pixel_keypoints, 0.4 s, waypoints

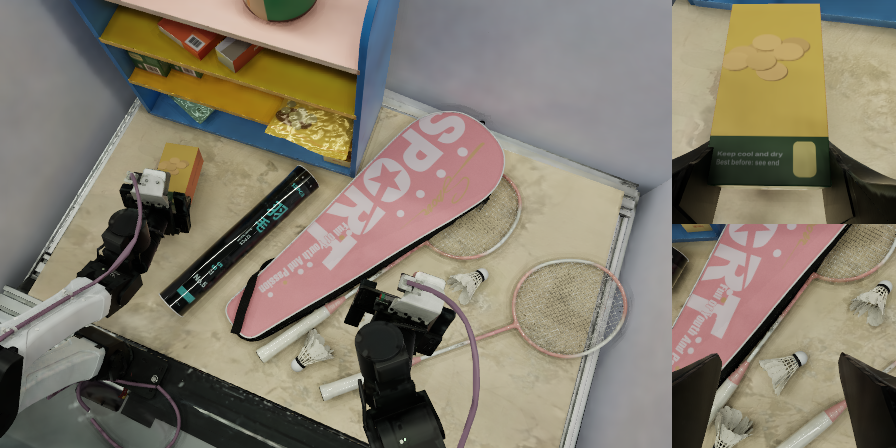R 96 120 798, 23 -65 73, 95 32 -2, 86. L -335 -56 1016, 11 -77 63, 99 15 1, 63. Camera 1047, 0 -30 -95

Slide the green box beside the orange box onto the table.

R548708500 L286523510325452493304444497
